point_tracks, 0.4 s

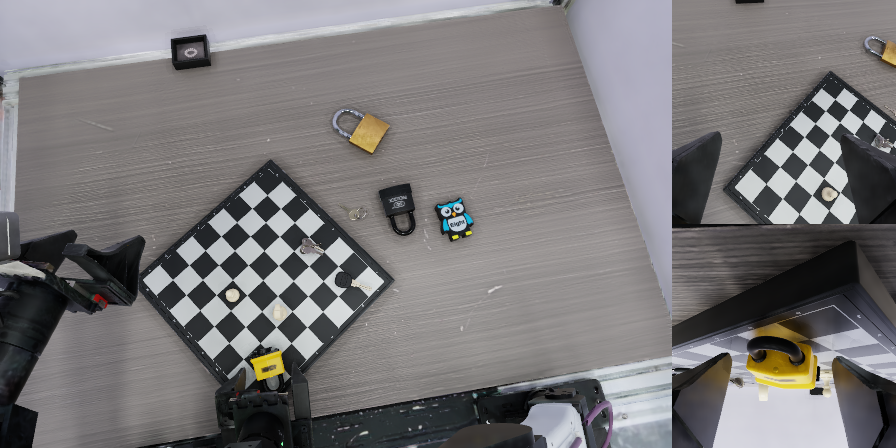R -103 234 675, -2 -11 99, -100 10 -1, 76. L -282 19 522, 15 -82 56, 98 5 -19, 87. Camera 755, 0 -27 -96
0: (256.7, 419.6, 0.556)
1: (300.3, 373.5, 0.675)
2: (237.9, 379.9, 0.674)
10: (45.5, 337.1, 0.455)
11: (138.5, 242.8, 0.512)
12: (59.6, 237.4, 0.533)

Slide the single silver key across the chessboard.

0: (244.6, 407.7, 0.492)
1: (292.9, 368.2, 0.614)
2: (223.7, 365.7, 0.609)
